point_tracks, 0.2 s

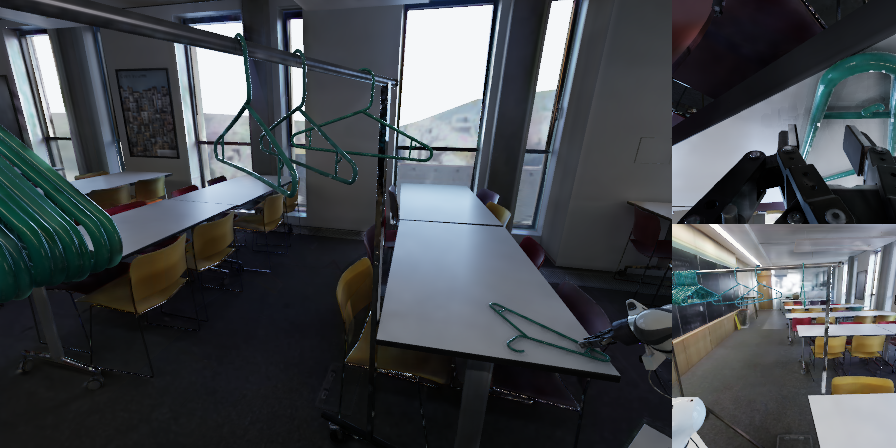R 849 404 1139, -39 51 77, -84 15 -53, 40. Camera 749, 1 -95 -30
0: (622.4, 333.5, 1.047)
1: (589.5, 339.8, 1.155)
2: (581.7, 345.8, 1.123)

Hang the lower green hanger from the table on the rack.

0: (619.3, 335.2, 1.058)
1: (586.6, 340.3, 1.167)
2: (578.7, 346.4, 1.136)
